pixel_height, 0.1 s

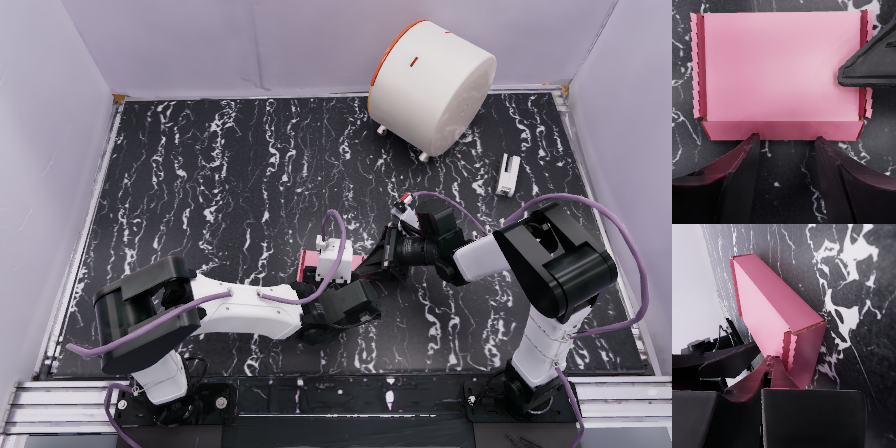R 44 910 432, -85 48 20, 49 87 -1, 0. L -14 917 375, 7 68 73, 99 2 -11, 48. Camera 946, 0 86 51, 100 0 0

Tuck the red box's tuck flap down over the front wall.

R360272031498500498500 L332295026500500500501
